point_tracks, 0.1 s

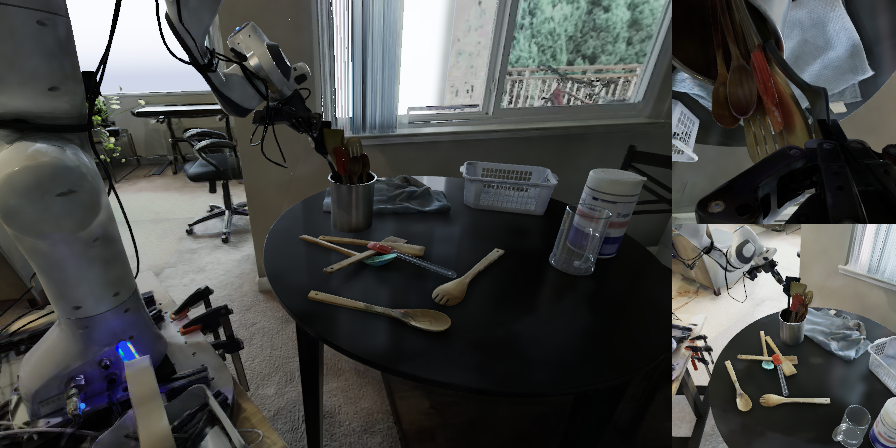R -59 -256 1018, 47 54 70, -78 -12 61, 3. Camera 491, -2 -89 -45
0: (293.9, 106.9, 0.934)
1: (319.0, 138.1, 1.011)
2: (313.4, 138.4, 1.025)

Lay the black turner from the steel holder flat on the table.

0: (288.9, 93.5, 0.926)
1: (314.2, 126.1, 1.004)
2: (309.1, 126.5, 1.017)
